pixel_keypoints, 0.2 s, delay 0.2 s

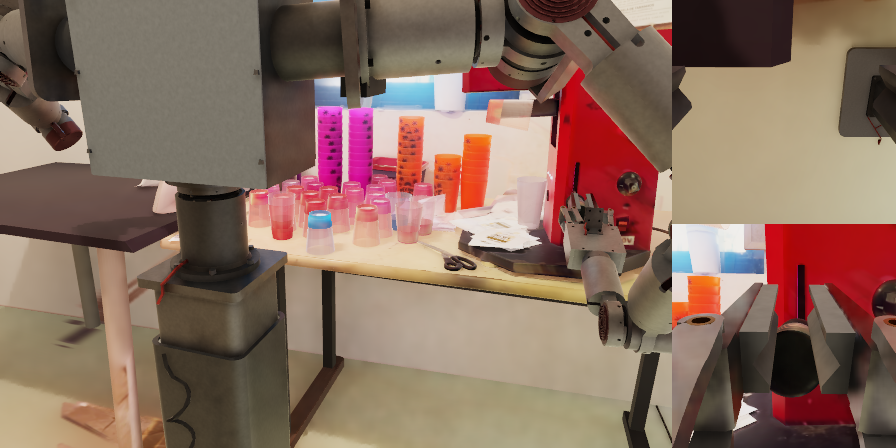R 474 -44 995, 27 -52 81, 96 7 -27, 15. L -501 -114 1264, -1 96 28, 94 11 -32, 82. Camera 456, -1 -95 -30

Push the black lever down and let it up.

R750537509734485507751487509 L292357500
